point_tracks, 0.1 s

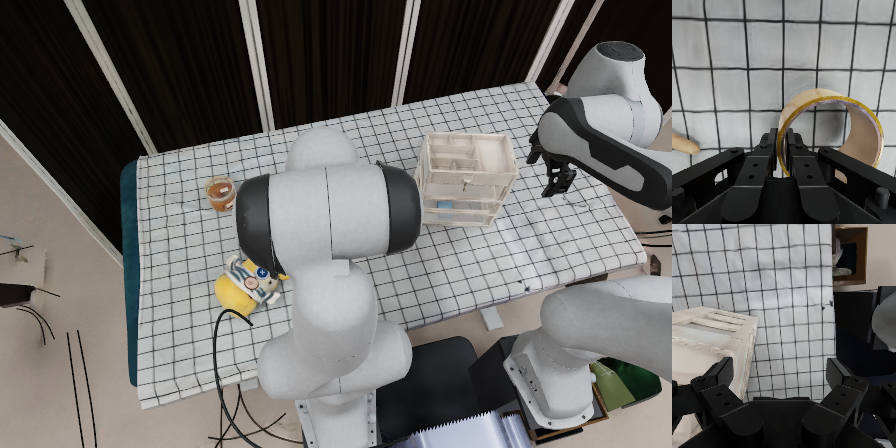R 446 -102 996, -1 53 85, 14 84 -52, 85. L -32 53 1182, 0 55 84, 24 81 -53, 7. Camera 1106, 0 -51 -86
0: (562.7, 140.1, 0.894)
1: (530.3, 159.1, 1.023)
2: (548.0, 196.8, 0.969)
10: (322.8, 218.7, 1.082)
11: (325.1, 248.7, 1.175)
12: (322.7, 240.0, 1.190)

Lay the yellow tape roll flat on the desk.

10: (330.7, 205.8, 1.025)
11: (332.1, 235.5, 1.123)
12: (330.3, 228.7, 1.133)
